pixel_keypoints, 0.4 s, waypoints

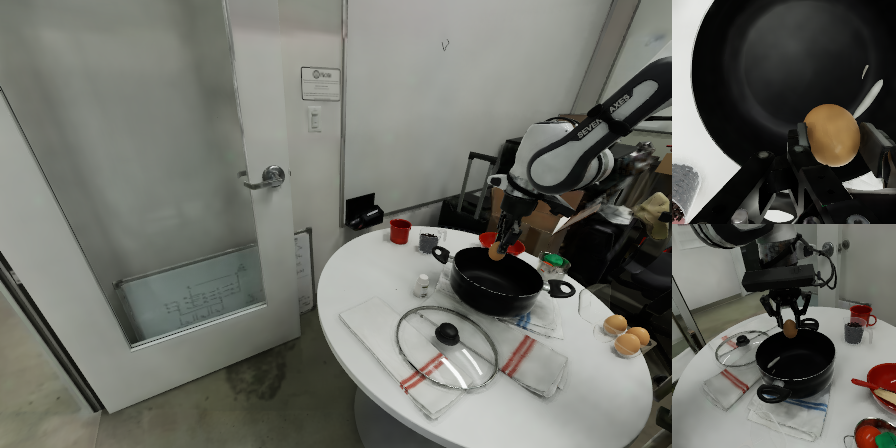R 473 65 780, -4 88 48, -32 44 -84, 38. Camera 602, 2 -88 -47

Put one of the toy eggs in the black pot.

R655490553644540527645545568
